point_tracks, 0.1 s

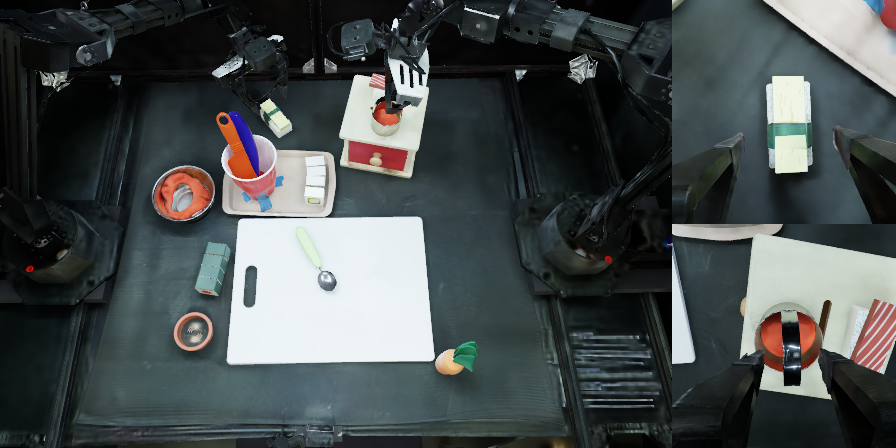R 94 -218 816, -24 39 89, 3 -91 41, 36. L -137 -254 966, 35 72 60, -78 57 -24, 60. Camera 843, 0 -40 -91
0: (417.4, 49.7, 0.709)
1: (390.4, 112.2, 0.804)
2: (389.7, 86.5, 0.827)
10: (242.9, 46.5, 0.895)
11: (254.0, 111.5, 0.957)
12: (285.7, 91.6, 0.976)

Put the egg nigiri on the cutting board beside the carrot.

0: (417.4, 49.5, 0.709)
1: (390.3, 113.4, 0.803)
2: (389.6, 85.0, 0.828)
10: (247.6, 59.6, 0.920)
11: (257.6, 122.3, 0.981)
12: (288.6, 103.1, 1.001)
